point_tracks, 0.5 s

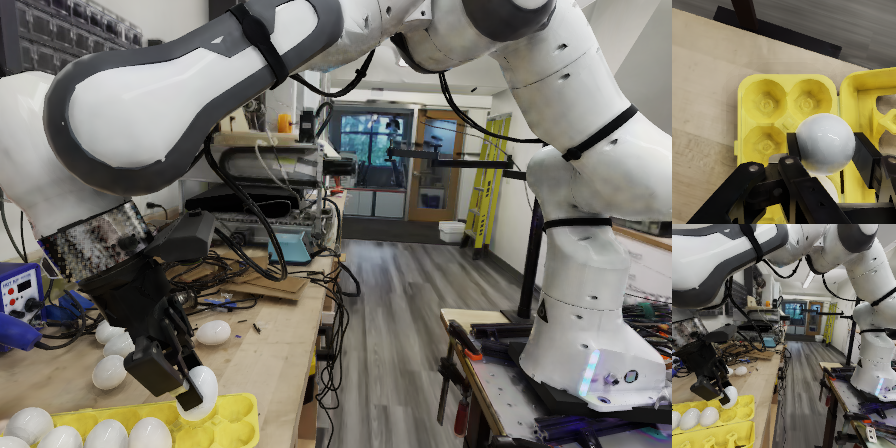R -166 187 421, 36 88 30, 25 21 -94, 43. Camera 382, 5 -98 -20
0: (138.8, 299.9, 0.385)
1: (196.0, 368.6, 0.451)
2: (189.4, 403.1, 0.391)

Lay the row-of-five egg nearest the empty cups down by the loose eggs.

0: (135.5, 297.9, 0.385)
1: (191.1, 377.2, 0.431)
2: (188.5, 389.7, 0.409)
